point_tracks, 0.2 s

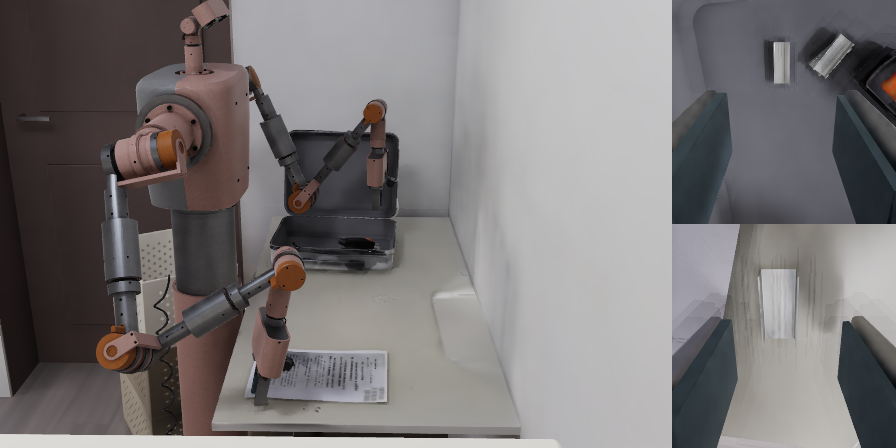R -155 339 1551, -21 93 29, 23 33 -91, 33. L 122 -60 2312, 0 94 34, -18 33 -92, 33. Camera 879, 0 -94 -34
0: (270.0, 339.8, 1.516)
1: (257.0, 386.2, 1.575)
2: (260.7, 400.2, 1.527)
10: (377.5, 165.3, 2.271)
11: (375.8, 206.9, 2.287)
12: (378.2, 201.3, 2.336)

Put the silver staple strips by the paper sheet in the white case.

0: (270.0, 340.8, 1.518)
1: (257.5, 388.2, 1.573)
2: (260.6, 400.0, 1.532)
10: (377.6, 165.3, 2.274)
11: (375.7, 206.9, 2.289)
12: (378.1, 201.3, 2.339)
